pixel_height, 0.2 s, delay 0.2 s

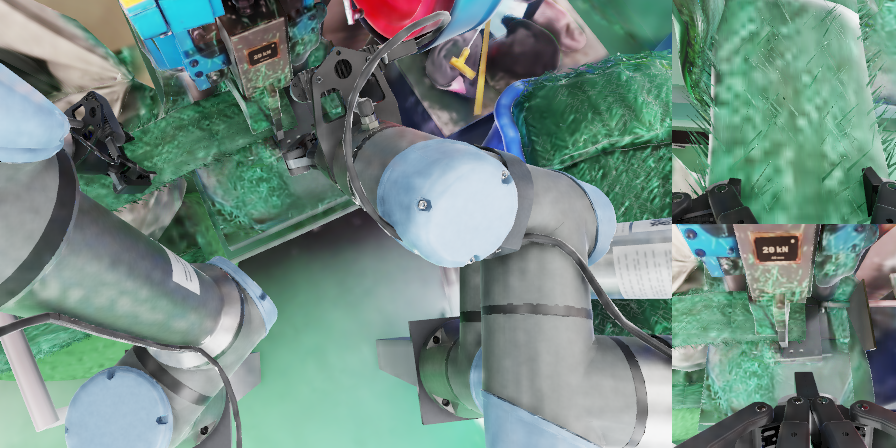R 4 497 248, -27 79 56, 90 0 43, 0. L -301 755 314, 44 86 26, 50 0 -87, 68. Camera 791, 5 97 25, 100 -5 0

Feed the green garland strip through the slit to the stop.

R320132294500500500500 L165156033503500493459
